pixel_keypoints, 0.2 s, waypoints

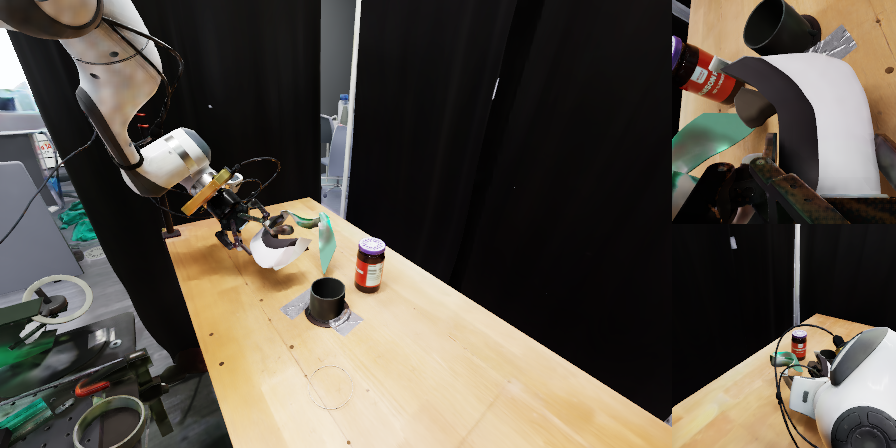R -193 51 717, 70 72 -4, -72 69 -4, 73. Camera 480, 4 -89 -46

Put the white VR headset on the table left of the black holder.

R395493525432531531418551531
